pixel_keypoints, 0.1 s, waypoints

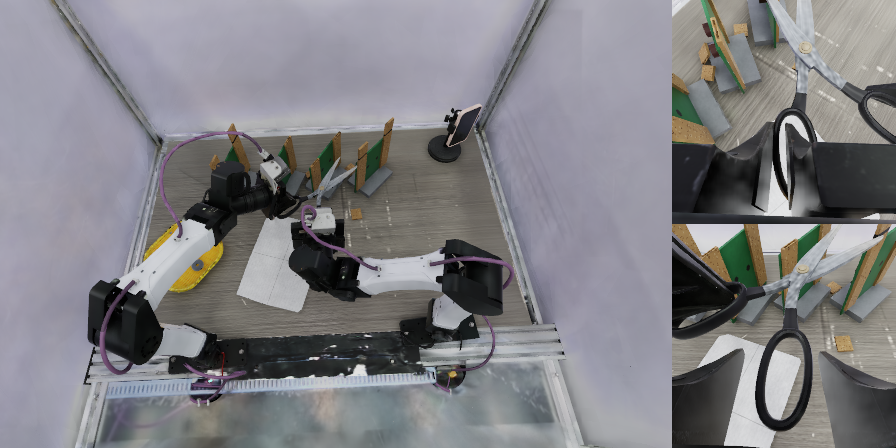R -49 -2 892, -10 -80 59, 100 -7 7, 69. L -117 -67 904, 75 -27 61, 59 69 -41, 10. Camera 977, -2 -46 -89

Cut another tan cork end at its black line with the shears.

R490564498470504500507500498 L417481510460469514456462509
